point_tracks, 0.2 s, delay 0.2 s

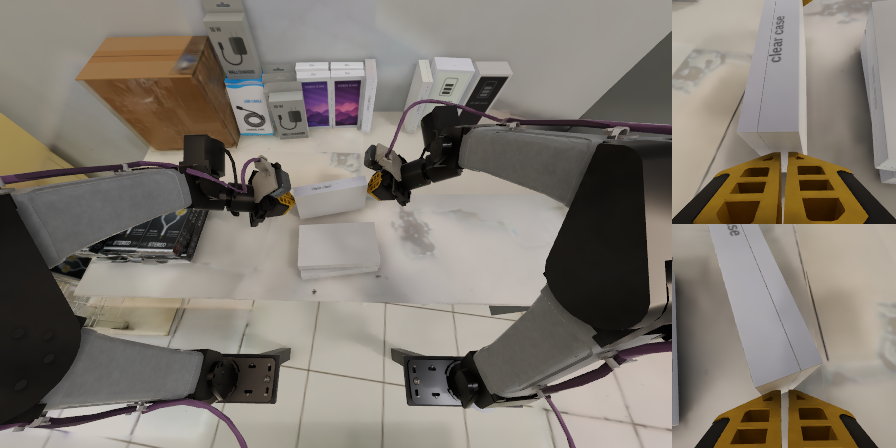R 83 -83 532, -74 18 65, 15 -90 41, 0. L -105 -52 513, 80 1 61, 25 90 -35, 0. Camera 525, -2 -43 -90
0: (420.4, 172.9, 0.455)
1: (370.5, 192.7, 0.528)
2: (371.2, 185.7, 0.536)
10: (234.7, 197.3, 0.441)
11: (291.2, 205.4, 0.510)
12: (289.7, 197.9, 0.517)

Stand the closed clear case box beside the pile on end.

0: (419.2, 175.2, 0.443)
1: (365.4, 194.1, 0.505)
2: (365.8, 186.8, 0.514)
10: (235.5, 192.6, 0.432)
11: (293.5, 197.3, 0.499)
12: (291.8, 189.1, 0.504)
